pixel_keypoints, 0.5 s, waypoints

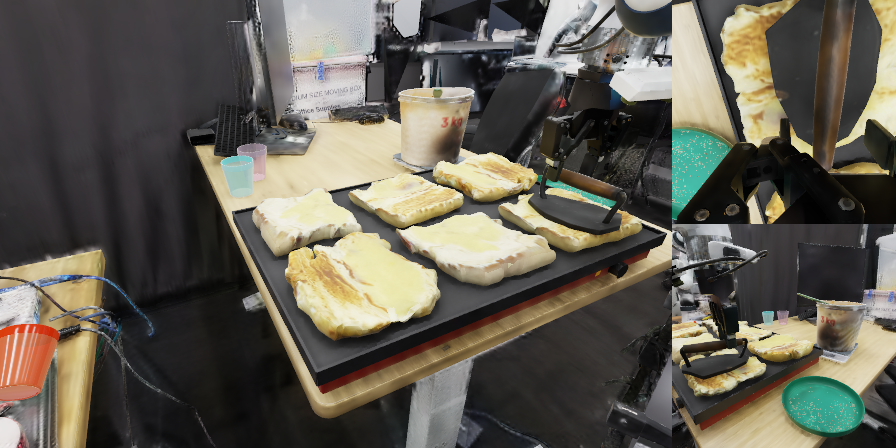R 387 -83 632, -1 84 54, -97 13 -22, 63. Camera 382, -2 -87 -48

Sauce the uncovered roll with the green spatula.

R706203545707316537664319559
